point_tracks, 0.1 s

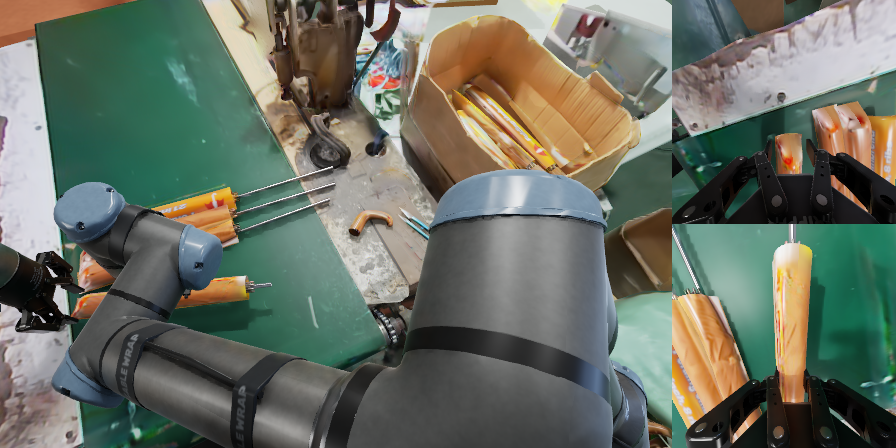R -327 140 709, -8 51 86, 12 86 -50, 35. L -496 154 688, 9 50 86, -15 -85 50, 58. Camera 1080, 0 -50 -86
0: (146.0, 271.1, 0.606)
1: (169.9, 282.3, 0.723)
2: (166.9, 309.4, 0.695)
10: (20.8, 282.8, 0.585)
11: (78.1, 286.1, 0.708)
12: (69.3, 325.8, 0.669)

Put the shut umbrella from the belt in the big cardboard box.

0: (193.5, 231.7, 0.580)
1: (210.8, 257.5, 0.688)
2: (208.6, 267.3, 0.678)
10: (30.4, 246.1, 0.600)
11: (82.1, 255.5, 0.723)
12: (79.5, 291.2, 0.685)
